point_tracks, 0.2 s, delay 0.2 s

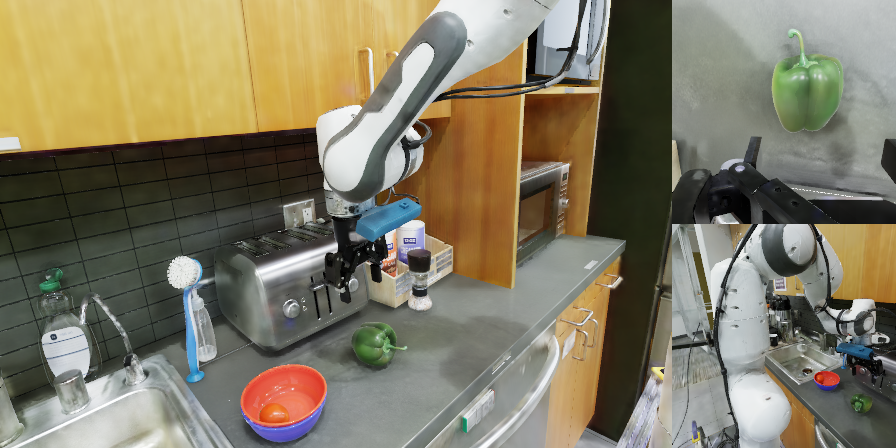R 52 133 719, 14 94 32, -71 32 -63, 86. Camera 470, -8 -96 -26
0: (354.5, 235.1, 0.681)
1: (379.5, 280.6, 0.752)
2: (343.5, 304.2, 0.686)

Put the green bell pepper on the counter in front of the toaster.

0: (355.8, 233.8, 0.679)
1: (380.6, 279.6, 0.750)
2: (344.5, 303.2, 0.683)
